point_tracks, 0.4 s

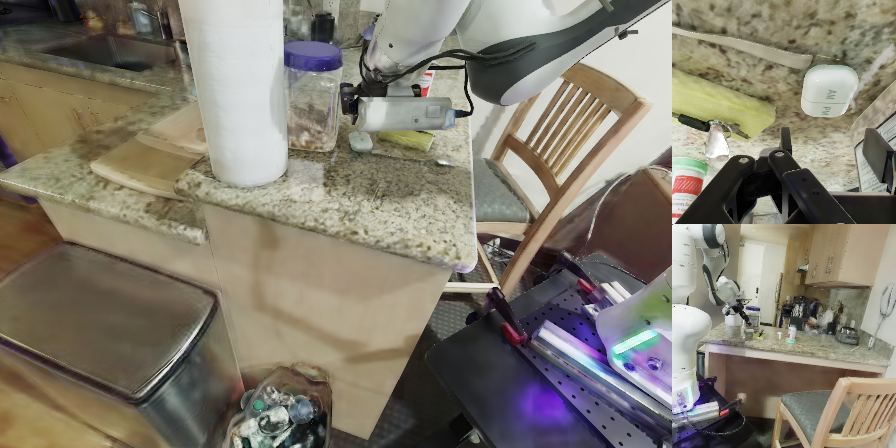R 64 -204 628, -13 18 98, -99 4 -14, 55. Camera 329, 8 -74 -66
0: (386.6, 81.1, 0.511)
1: (387.9, 118.8, 0.634)
2: (350.0, 118.4, 0.623)

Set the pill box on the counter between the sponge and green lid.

0: (379.7, 83.0, 0.516)
1: (382.5, 120.4, 0.638)
2: (344.7, 119.0, 0.628)
